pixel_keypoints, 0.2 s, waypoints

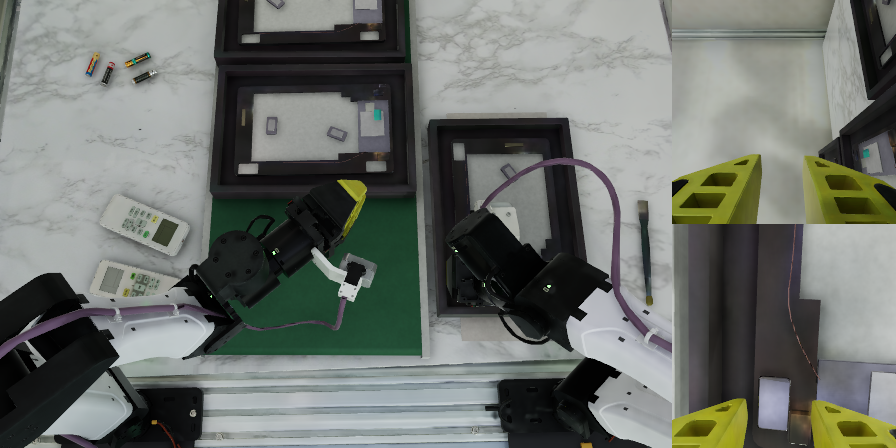R 193 67 829, -8 -5 100, 100 -2 8, 32. L 28 -40 737, 76 -61 20, 0 31 95, 20. Camera 856, -3 -30 -95

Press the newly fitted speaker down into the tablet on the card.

R655556492611567494651567491 L448541500521462503523443497
